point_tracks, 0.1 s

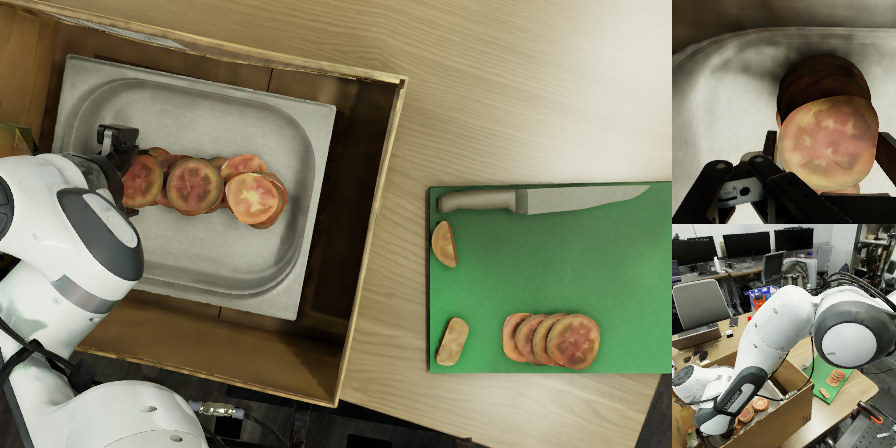R -250 -54 1200, 19 -12 97, 18 -97 -15, 69. Camera 1256, -6 12 -99
0: (92.3, 188.6, 1.083)
1: (129.6, 215.6, 1.207)
2: (140.1, 145.2, 1.193)

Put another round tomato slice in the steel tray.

0: (91.5, 186.3, 1.088)
1: (127.0, 213.5, 1.212)
2: (137.6, 143.0, 1.198)
